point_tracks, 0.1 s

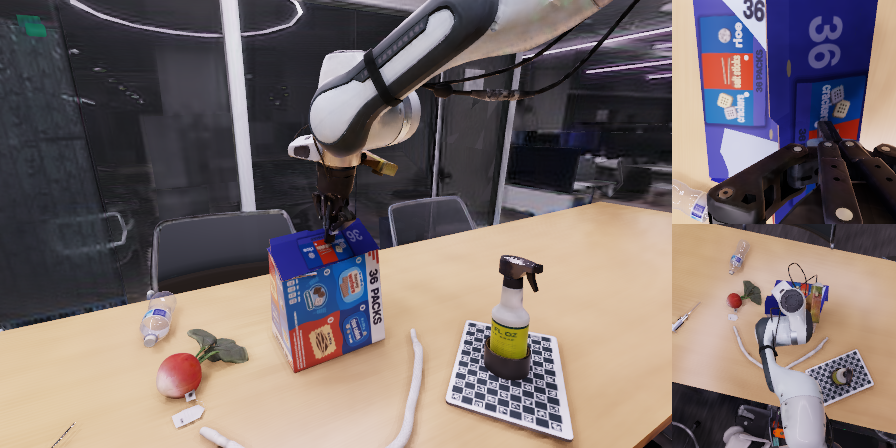R -13 28 687, -8 86 50, 53 46 -71, 0. Camera 512, -2 -95 -30
0: (334.6, 184.6, 0.627)
1: (327.5, 234.9, 0.695)
2: (332.5, 239.6, 0.680)

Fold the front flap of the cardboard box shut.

0: (324.7, 186.6, 0.657)
1: (317.5, 235.8, 0.720)
2: (322.2, 240.1, 0.706)
